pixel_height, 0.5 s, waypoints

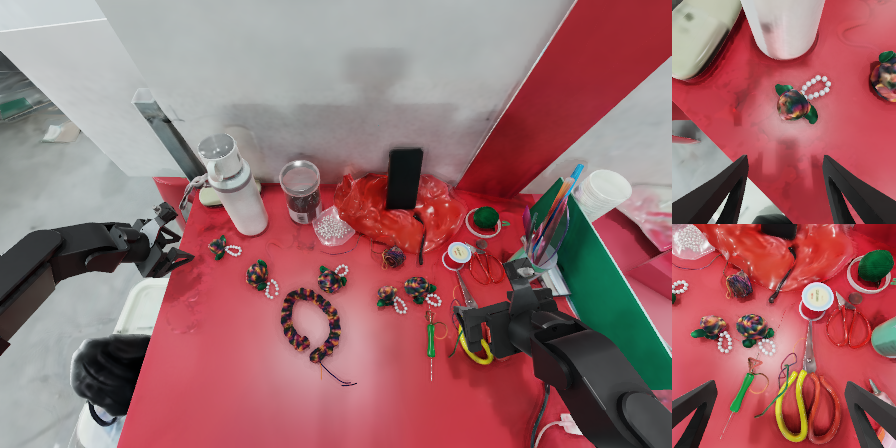R 251 514 135, -15 79 59, 97 0 25, 99. L -342 588 278, 39 84 37, 66 3 -75, 58. Base. Camera 662, -1 87 50, 100 1 0

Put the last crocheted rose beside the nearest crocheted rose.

R485305148500500500501 L196248082522426486501 B500500500
